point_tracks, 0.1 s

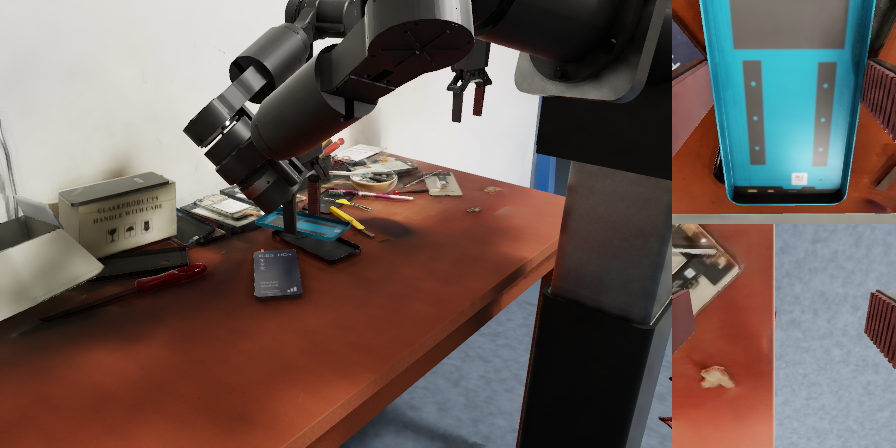R 319 -255 1482, -1 92 38, 67 -27 69, 86. L -61 -2 1110, 0 92 40, 46 -35 81, 76. Camera 478, 0 -92 -40
0: (471.6, 69.2, 1.436)
1: (455.1, 122.9, 1.445)
2: (477.9, 116.1, 1.518)
10: (301.3, 159.8, 1.061)
11: (315.6, 213.7, 1.149)
12: (288.9, 232.3, 1.070)

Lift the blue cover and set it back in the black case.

0: (471.7, 69.3, 1.436)
1: (455.1, 122.9, 1.445)
2: (477.9, 116.1, 1.518)
10: (267.6, 171.4, 1.007)
11: (287.9, 226.7, 1.093)
12: (257.1, 247.7, 1.018)
